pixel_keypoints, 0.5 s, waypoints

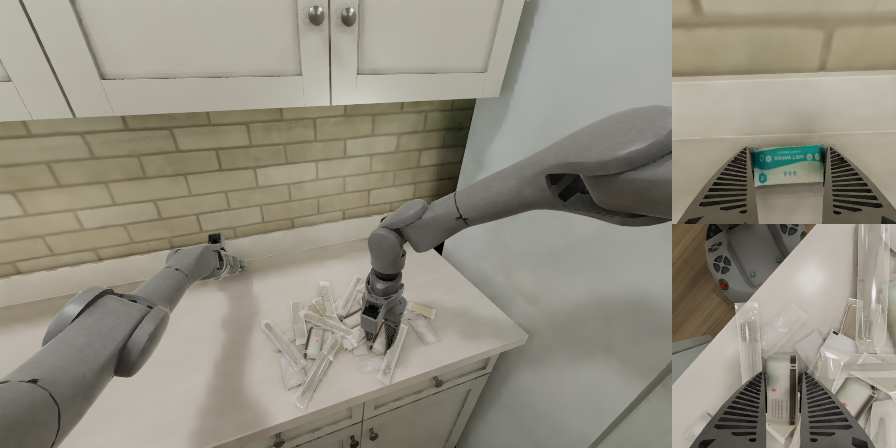R 115 307 721, 3 84 54, -88 -24 41, 45. L -389 157 991, -20 19 96, 96 -15 23, 95. Base. Camera 651, -1 -86 -51

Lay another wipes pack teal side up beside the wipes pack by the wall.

R546627500556681498531663503 L388562500410560499380568501 B500500500
